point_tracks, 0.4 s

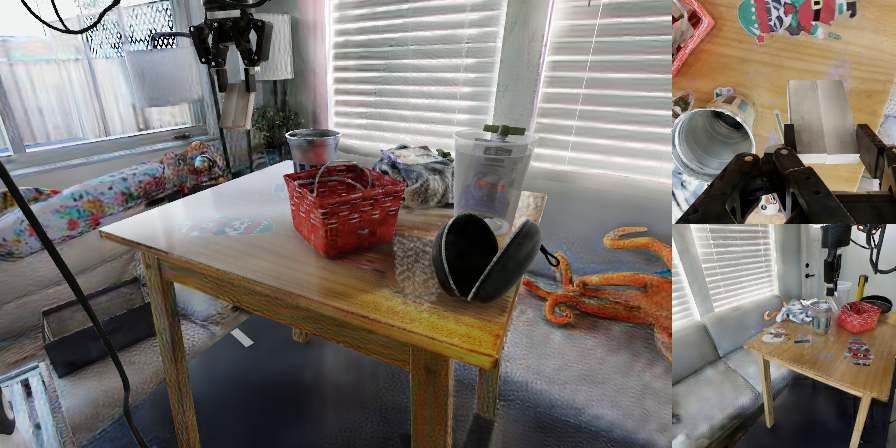R -162 -226 650, 3 93 37, -94 -10 33, 48. Camera 248, -2 -92 -39
0: (226.9, 2.6, 0.605)
1: (255.2, 85.5, 0.638)
2: (219.2, 86.2, 0.661)

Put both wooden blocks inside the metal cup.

0: (249.4, -7.5, 0.574)
1: (273.5, 77.6, 0.638)
2: (257.5, 77.7, 0.647)
